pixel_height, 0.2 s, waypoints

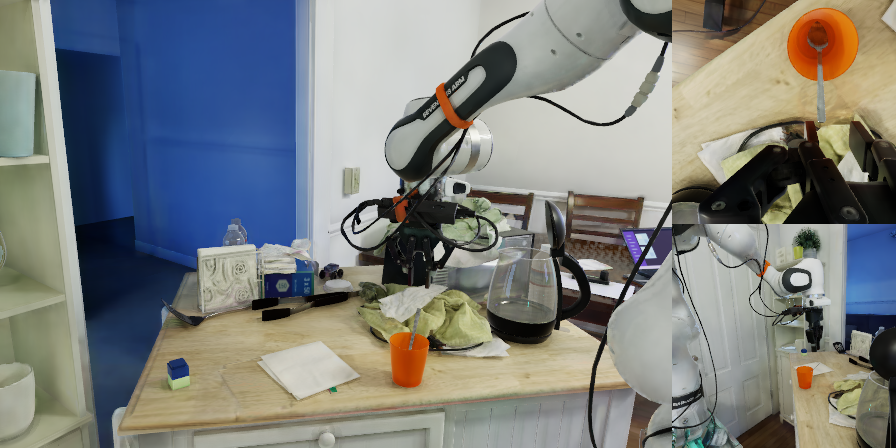R 171 302 865, 3 100 4, -93 2 38, 30. Camera 493, 0 22 98, 100 -2 0

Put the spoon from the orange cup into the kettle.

R418301144508501499499
